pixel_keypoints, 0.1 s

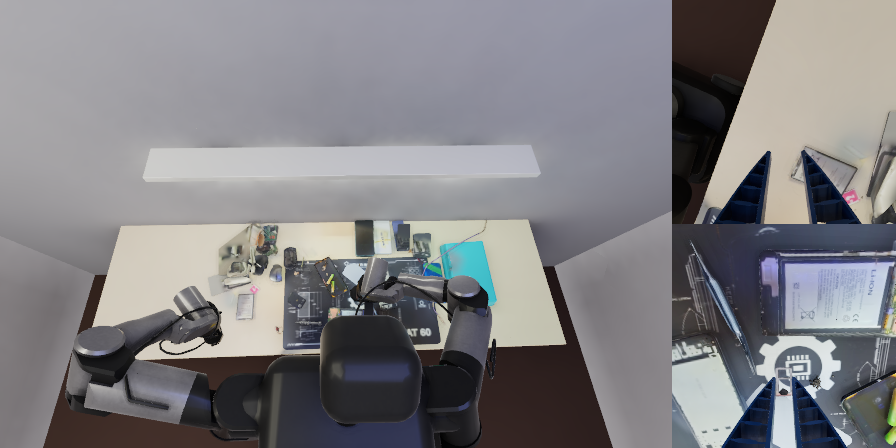R 110 284 1229, -2 43 90, -100 -3 -1, 13. L -409 360 1089, -17 48 86, -45 -81 37, 26. Camera 1272, 2 -42 -91

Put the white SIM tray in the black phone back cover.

R532598498532609498526608499 L375645500379646502383668498
